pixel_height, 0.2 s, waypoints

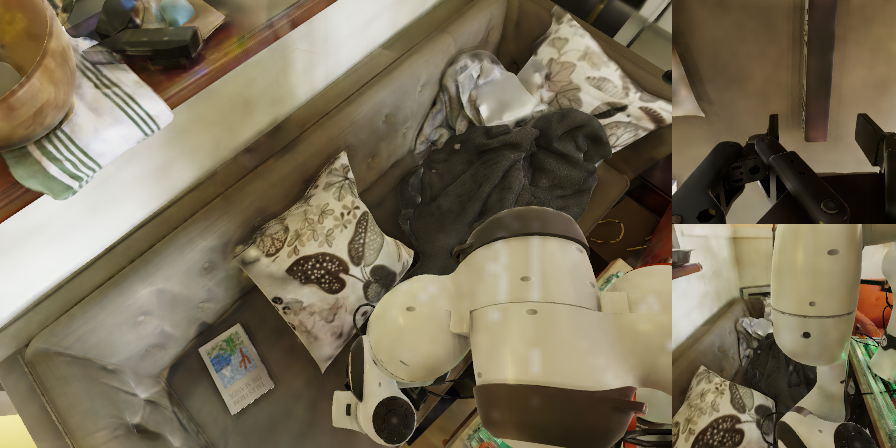R 69 1009 -42, -6 100 3, 68 7 -73, 59. Camera 1122, 0 92 39, 100 0 0

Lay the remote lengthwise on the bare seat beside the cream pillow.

R373400160504499499499
